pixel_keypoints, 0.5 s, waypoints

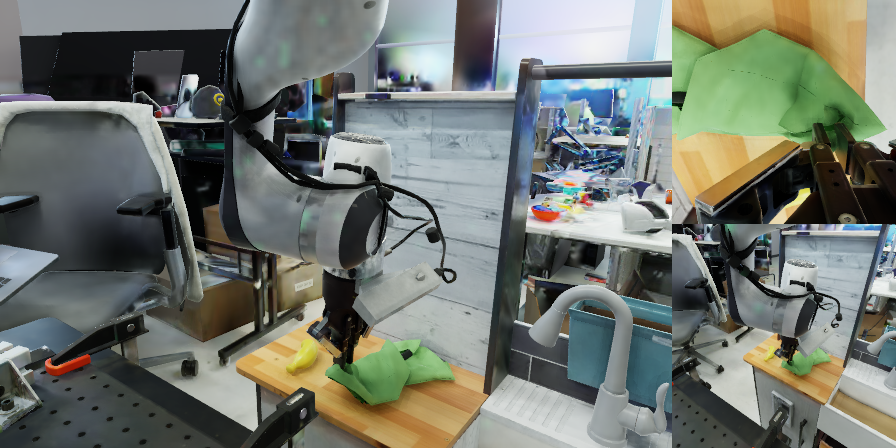R 12 203 729, -5 89 45, -73 28 -62, 9. Camera 460, 0 -97 -26

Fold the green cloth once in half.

R554535498547626506537633517
